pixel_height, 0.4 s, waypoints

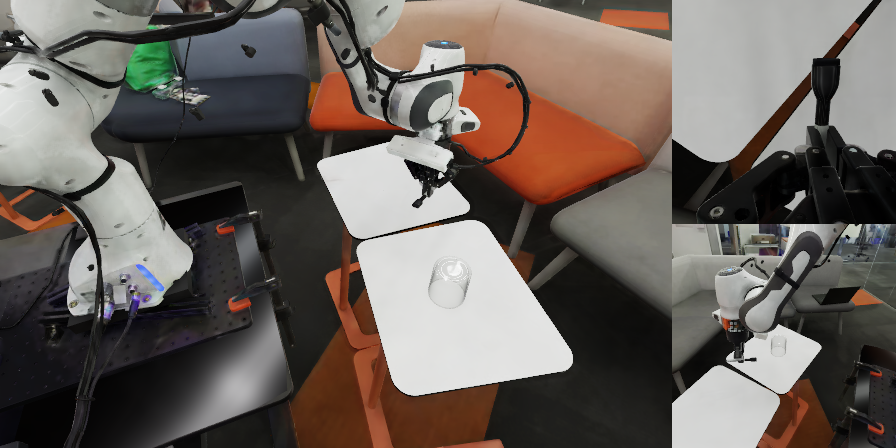R 191 579 686, 3 100 -1, -78 3 63, 10. Camera 695, -5 70 71, 100 7 0

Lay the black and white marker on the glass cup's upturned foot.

R449233144500498503491
